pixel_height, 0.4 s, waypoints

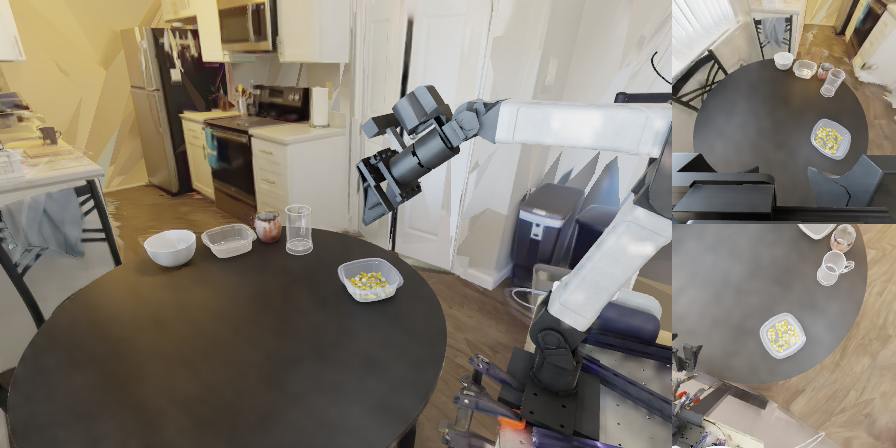R 82 271 647, -62 65 44, 58 1 82, 74. Camera 625, 0 41 91, 100 0 0

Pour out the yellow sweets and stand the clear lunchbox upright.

R389226310508477496493
